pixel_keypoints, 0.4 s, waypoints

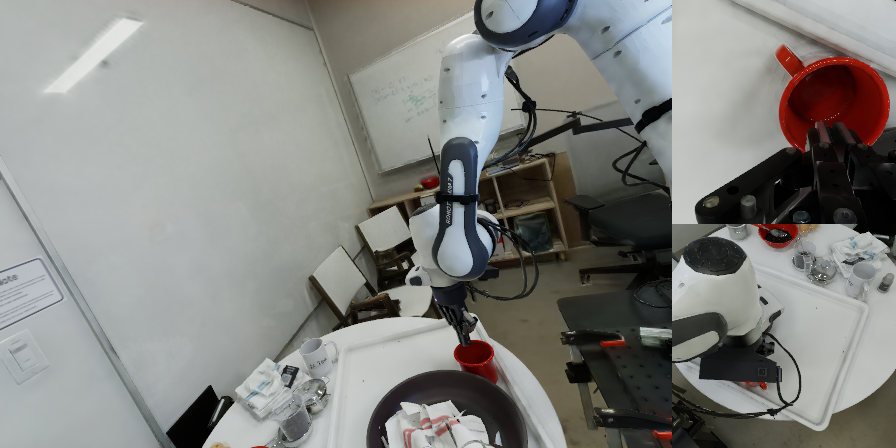R 310 279 787, 34 92 20, 26 11 -96, 9. Camera 649, -34 -92 -21

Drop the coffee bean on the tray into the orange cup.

R620607491630670487636675498
